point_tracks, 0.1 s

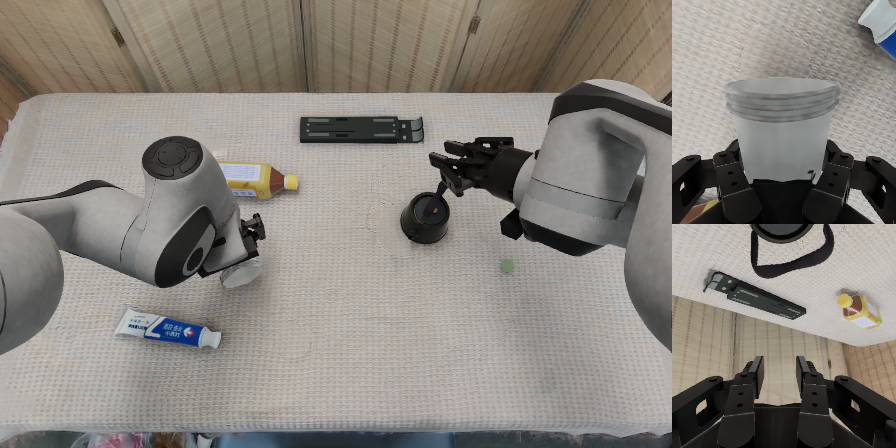R 182 -114 739, -58 -35 74, -75 58 -31, 30. L -187 51 828, 1 40 92, -92 37 -15, 58. Camera 856, 0 -39 -92
0: (510.1, 174.3, 0.651)
1: (457.0, 146.5, 0.747)
2: (436.6, 162.6, 0.731)
10: (217.6, 226.1, 0.718)
11: (213.8, 259.8, 0.822)
12: (254.1, 243.9, 0.834)

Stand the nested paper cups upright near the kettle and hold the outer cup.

10: (212.3, 220.3, 0.688)
11: (208.5, 255.5, 0.792)
12: (250.2, 239.2, 0.804)
